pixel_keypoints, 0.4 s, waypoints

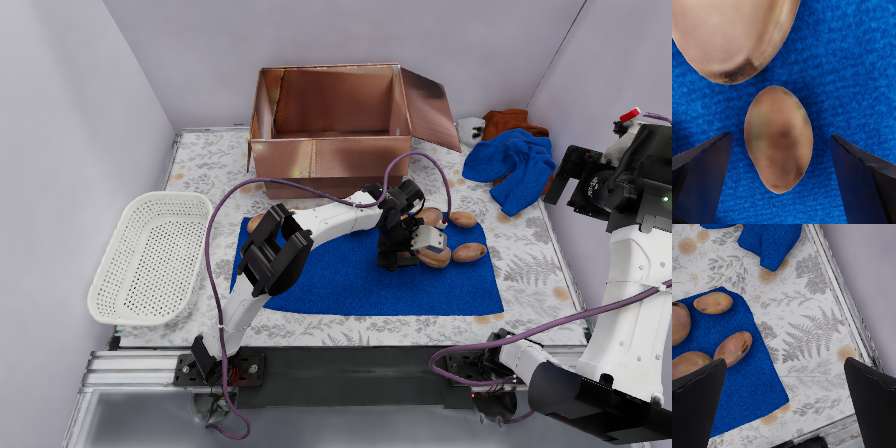R 445 -46 650, 30 -25 92, 92 32 -21, 84. L 155 82 908, 46 56 69, -23 83 -51, 72. Camera 852, -2 -51 -86

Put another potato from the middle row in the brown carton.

R764483500708449501770476500 L542511502558560516561535492
